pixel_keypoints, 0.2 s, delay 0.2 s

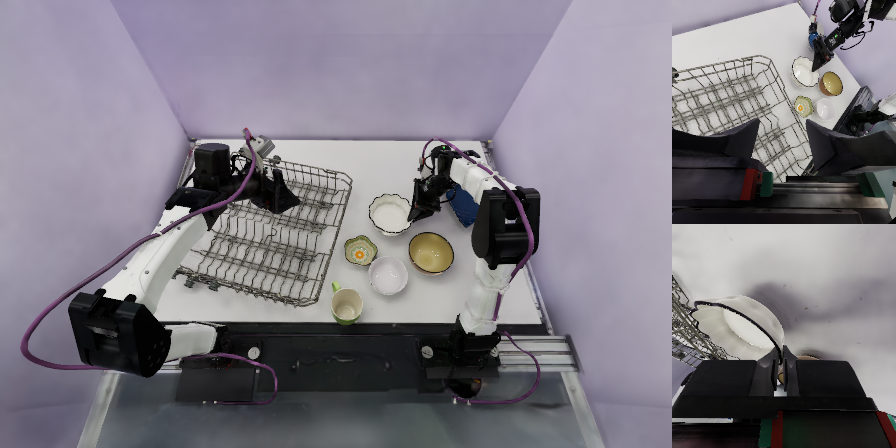R 235 -22 934, -33 40 86, 93 27 23, 7. L -123 -75 751, 74 -23 63, 67 38 -64, 80. Camera 857, 0 -51 -86

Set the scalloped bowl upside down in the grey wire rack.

R594453425558467427563469430 L406464492463464486442443489
